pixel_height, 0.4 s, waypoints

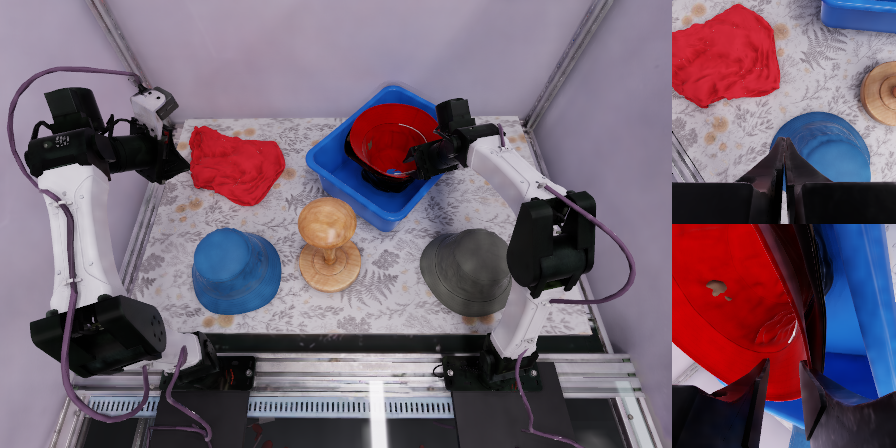R 172 710 584, -17 85 50, 27 53 -80, 26. L -307 546 464, 48 58 66, 81 -1 -58, 0. Camera 859, -2 86 51, 100 2 0

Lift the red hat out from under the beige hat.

R412171144500500501482 L197159318492491493546
